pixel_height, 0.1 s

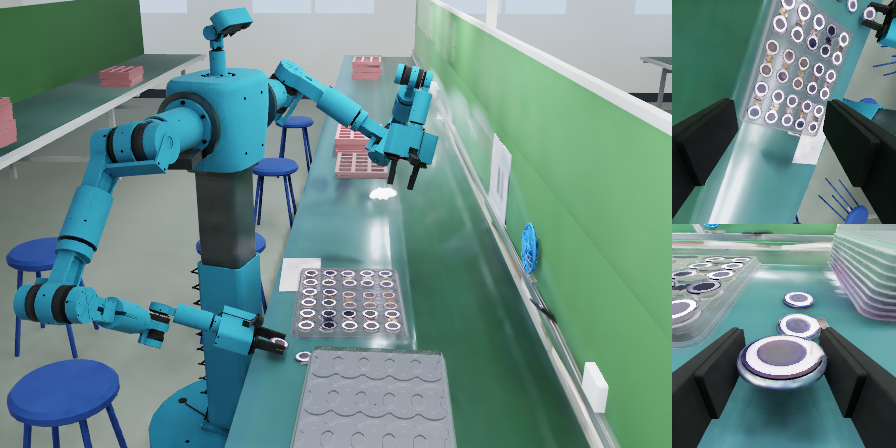R -139 867 1523, 94 34 3, 4 -1 -100, 48. L 185 576 1921, -25 92 -30, -90 -34 -29, 58. Camera 900, 0 34 94, 100 0 0

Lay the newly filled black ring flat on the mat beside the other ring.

R279343032500500500495 L400184322499500500499
